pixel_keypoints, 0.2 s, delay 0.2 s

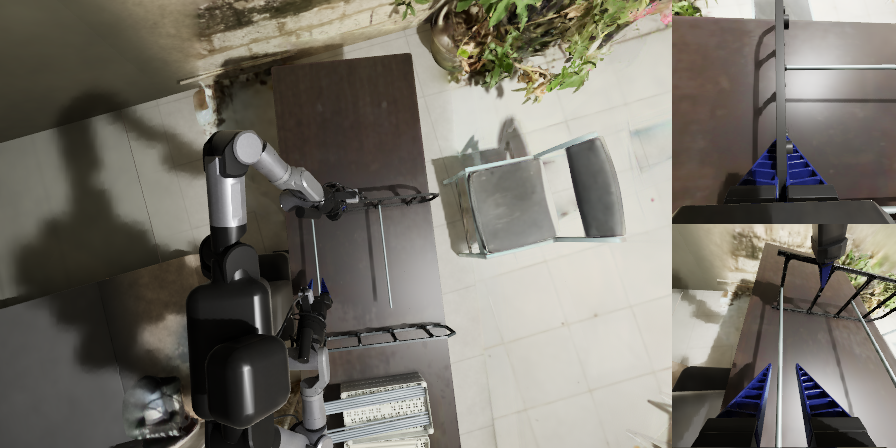R -67 201 1273, 3 -75 66, 97 -13 -19, 37. L 30 -68 1307, 50 5 86, 10 99 -11, 9. Camera 1428, -1 -6 -100

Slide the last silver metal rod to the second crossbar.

R476631500470587500487583500 L491467500509476500508468500
